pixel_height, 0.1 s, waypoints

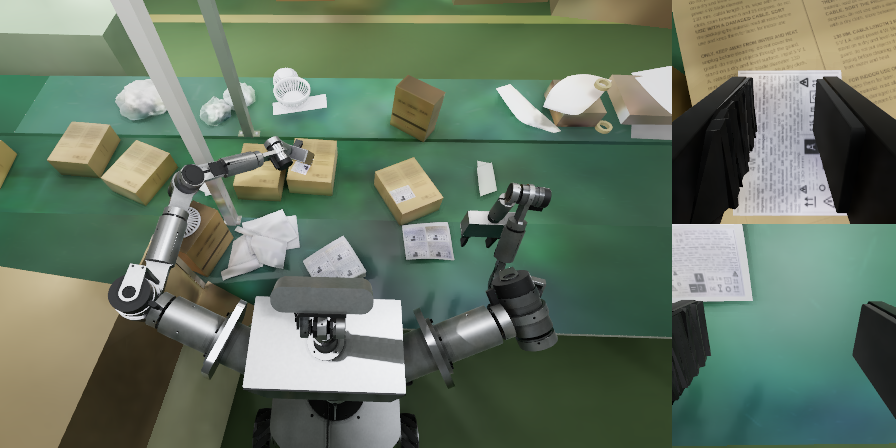R 438 1063 519, 1 100 2, 100 0 -6, 72. L -151 1079 891, 19 84 50, 93 0 -37, 28. Camera 1198, -2 87 49, 100 2 0

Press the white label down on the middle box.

R476242134 L303162105500500500494
